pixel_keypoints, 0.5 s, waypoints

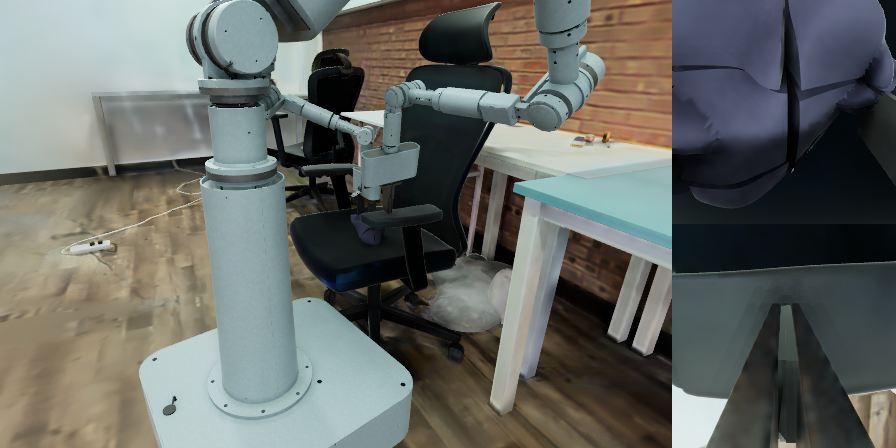R 144 -48 1105, 3 81 59, 92 -25 29, 0. L 110 -23 1455, 1 93 36, -38 -33 86, 80. Camera 1066, 0 -92 -38

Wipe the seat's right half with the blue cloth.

R553418500 L528442510523482507533494515
